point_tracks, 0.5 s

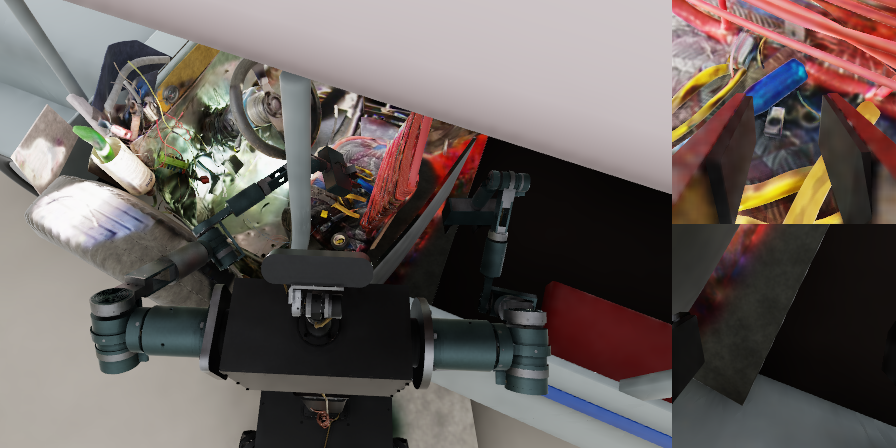R 391 15 1271, -2 45 89, 100 1 2, 80. L 67 -147 1395, 63 20 75, 21 89 -41, 28. Camera 1263, 1 -47 -88
0: (472.7, 210.7, 1.164)
1: (444.5, 228.6, 1.270)
2: (476.1, 229.1, 1.272)
10: (333.5, 171.2, 1.305)
11: (357.2, 187.4, 1.386)
12: (353.9, 175.6, 1.405)

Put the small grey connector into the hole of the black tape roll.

10: (332.8, 170.2, 1.312)
11: (356.6, 184.8, 1.394)
12: (353.7, 174.6, 1.410)
